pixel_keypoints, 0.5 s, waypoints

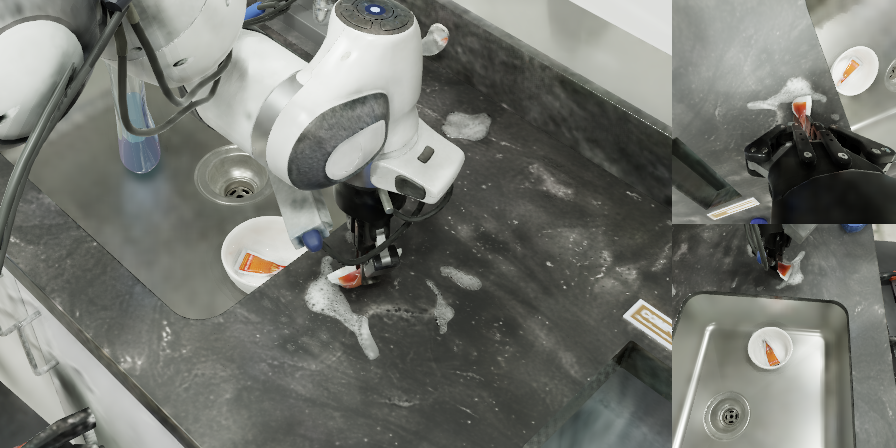R 35 47 1154, 0 66 75, -26 -72 64, 17. Camera 924, 0 -66 -75

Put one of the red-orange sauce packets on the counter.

R534452500538593495525536505
